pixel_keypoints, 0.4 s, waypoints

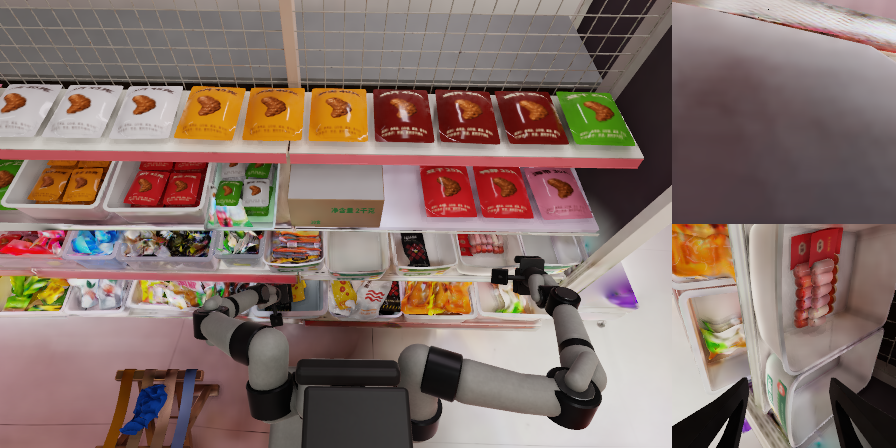R 537 137 1188, 1 -10 100, 2 -100 -10, 59. L -221 273 1522, 2 21 98, -99 16 -1, 78. Camera 1486, 1 -54 -84

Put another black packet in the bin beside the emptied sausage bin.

R699583501679590501681547500 L437606500432610500453605500
